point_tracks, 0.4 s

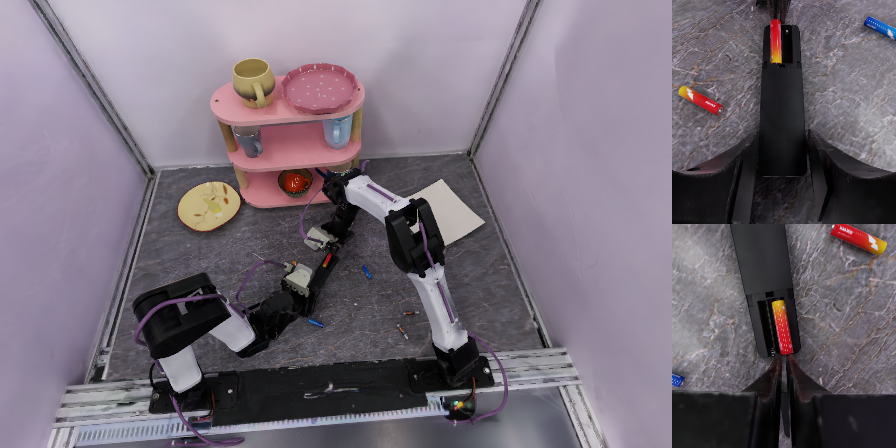R -10 79 1032, -37 81 46, -78 -54 31, 3. L -70 175 976, 47 -49 73, 87 39 -29, 38. Camera 925, -1 -57 -82
0: (348.7, 217.6, 0.977)
1: (335.8, 253.6, 1.028)
2: (329.6, 249.2, 1.035)
10: (285.4, 318.0, 0.888)
11: (319.5, 292.6, 0.968)
12: (301.5, 283.2, 0.984)

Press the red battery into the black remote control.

0: (345.6, 222.3, 0.980)
1: (332.7, 258.8, 1.027)
2: (326.6, 254.5, 1.034)
10: (285.5, 317.7, 0.888)
11: (313.9, 290.3, 0.975)
12: (307.7, 286.9, 0.981)
